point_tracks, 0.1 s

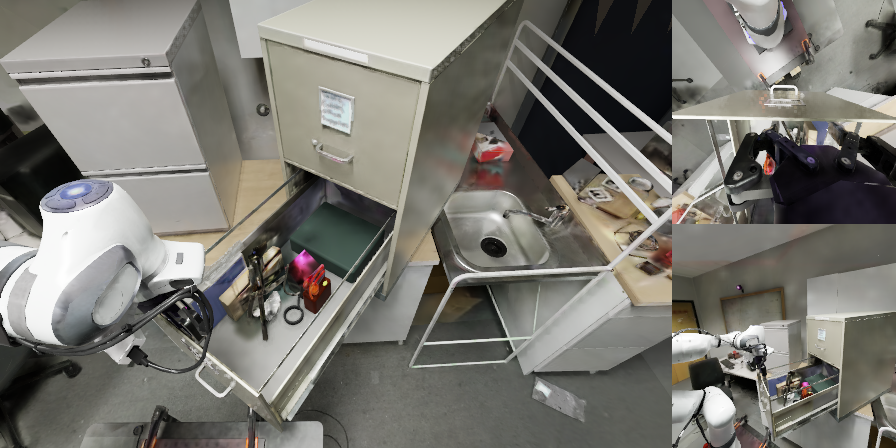R -285 189 626, 0 65 76, -83 -42 36, 88. Camera 1006, 0 -66 -75
0: (159.5, 293.1, 0.535)
1: (205.1, 339.7, 0.607)
2: (167.1, 309.6, 0.646)

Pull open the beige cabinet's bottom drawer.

0: (147.3, 308.3, 0.527)
1: (194.7, 354.8, 0.597)
2: (156.6, 324.0, 0.636)
